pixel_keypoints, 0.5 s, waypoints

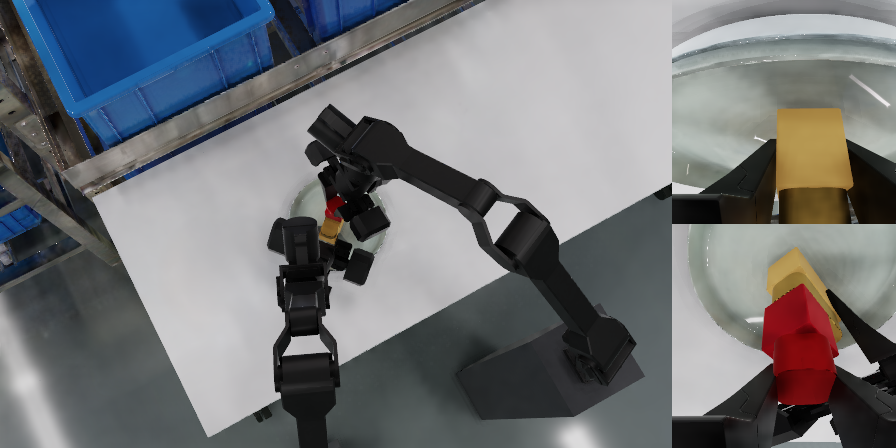R -4 -33 1398, -32 39 86, 51 84 -20, 20. L -11 19 1482, 24 -41 88, -93 -36 8, 26. Camera 1475, 0 -24 -97

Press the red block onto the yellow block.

R521429508495467506500481509 L478561501490514500500520502
